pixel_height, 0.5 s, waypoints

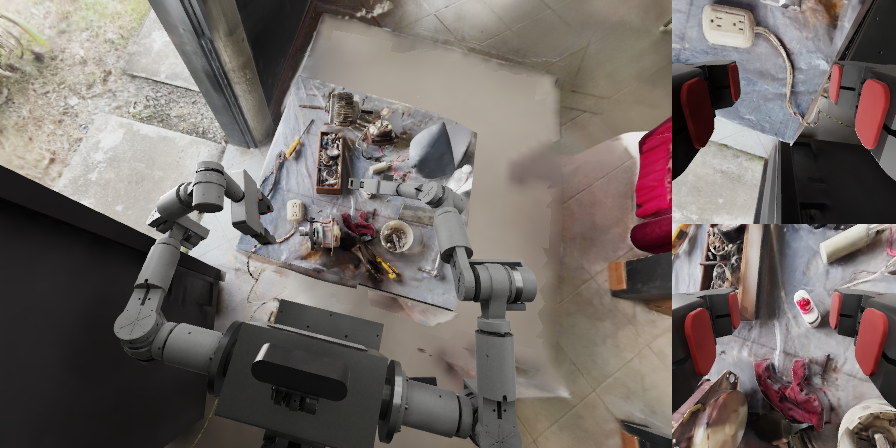R 125 1157 534, -29 85 44, 95 31 2, 106. L -251 1115 353, 11 99 1, 9 0 -100, 106. Camera 1303, 0 95 30, 100 0 0

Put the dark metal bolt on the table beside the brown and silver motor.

R378199111480508476499
